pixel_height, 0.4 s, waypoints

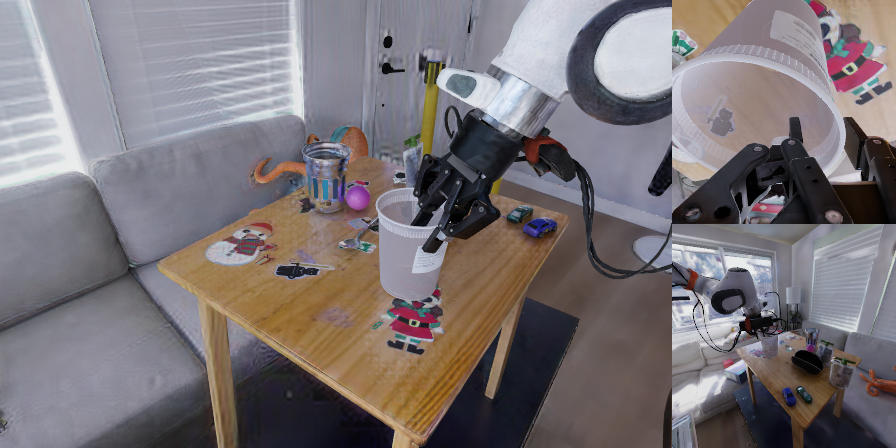R 120 312 488, -43 90 -3, 36 14 -92, 35. Camera 433, 0 52 86, 100 -1 0

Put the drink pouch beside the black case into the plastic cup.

R423234123500500500499
